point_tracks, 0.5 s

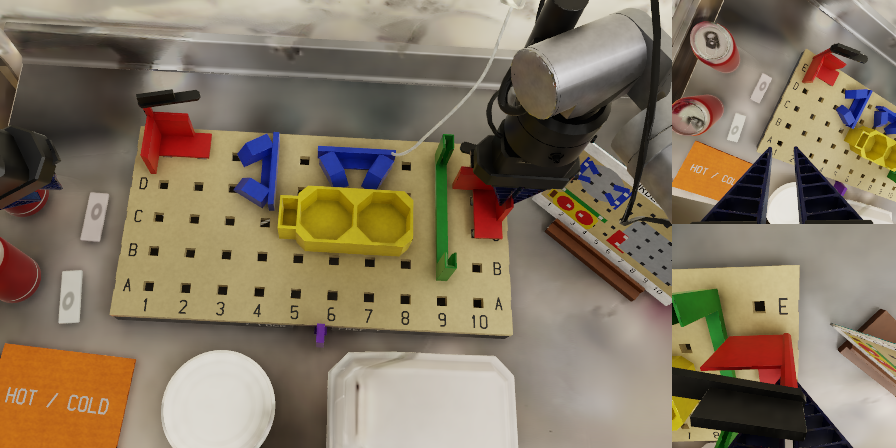R 223 -33 839, -3 34 94, 100 5 2, 8. L -301 -36 659, 6 0 100, 89 -46 -5, 24. Camera 857, 3 -34 -94
0: (536.1, 159.1, 0.726)
1: (495.5, 198.3, 0.839)
2: (516.6, 199.4, 0.839)
10: (-29.4, 180.4, 0.539)
11: (62.2, 179.0, 0.658)
12: (25.2, 198.8, 0.660)

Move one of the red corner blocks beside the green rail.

0: (533.1, 162.2, 0.736)
1: (496.4, 201.0, 0.848)
2: (511.5, 201.8, 0.849)
10: (-29.4, 180.5, 0.540)
11: (62.1, 179.1, 0.658)
12: (25.2, 198.8, 0.660)
